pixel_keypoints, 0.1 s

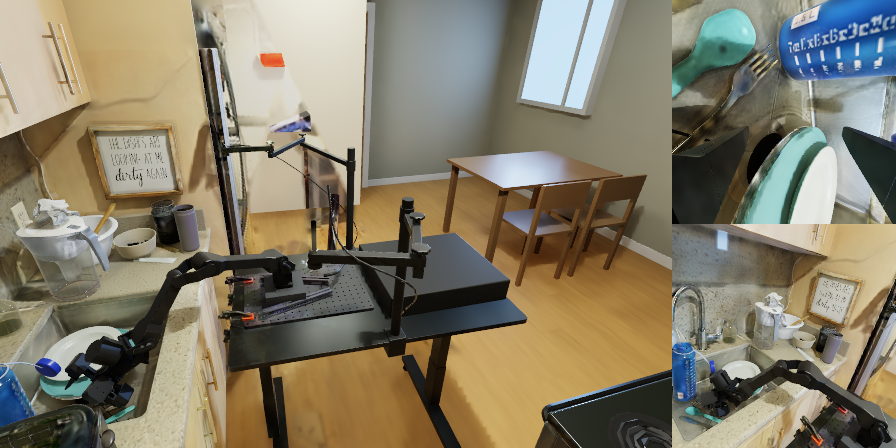R -707 477 990, -79 61 8, -60 -72 -34, 86. Camera 936, 0 -90 -45

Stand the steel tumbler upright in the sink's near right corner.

R281720499264772498236743501
